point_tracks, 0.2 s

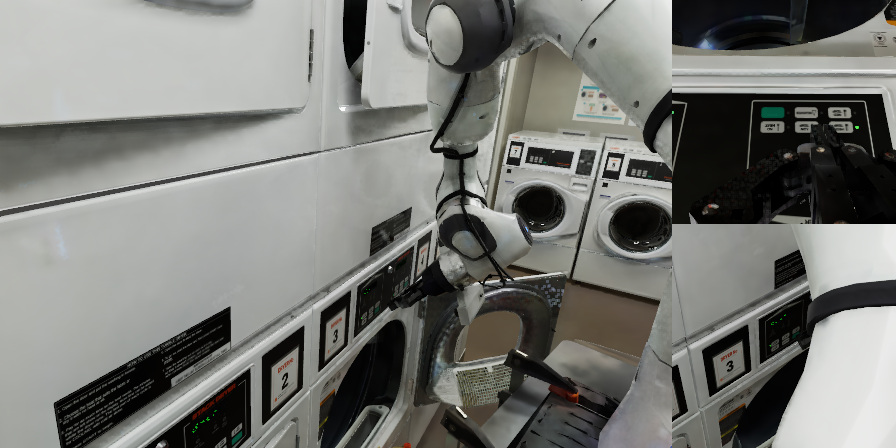R 136 187 1015, -64 51 57, -53 24 -81, 0. Camera 1505, 6 -95 -32
0: (433.8, 281.6, 0.947)
1: (396.0, 302.6, 1.024)
2: (392.4, 305.9, 1.007)

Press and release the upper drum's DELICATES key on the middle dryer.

0: (428.7, 287.4, 0.958)
1: (391.6, 307.8, 1.034)
2: (388.0, 311.2, 1.018)
